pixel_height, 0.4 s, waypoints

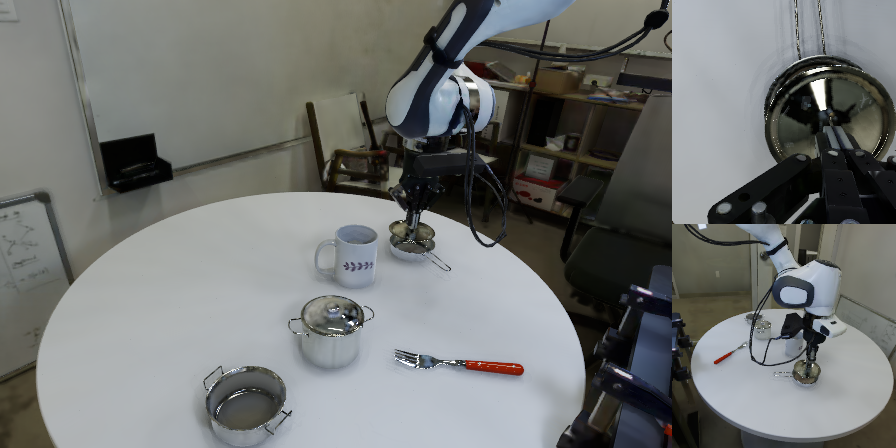R 184 418 829, -1 100 -1, -95 -1 -33, 2. Camera 488, 2 46 89, 100 -5 0

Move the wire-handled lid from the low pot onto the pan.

R412223068500500499498
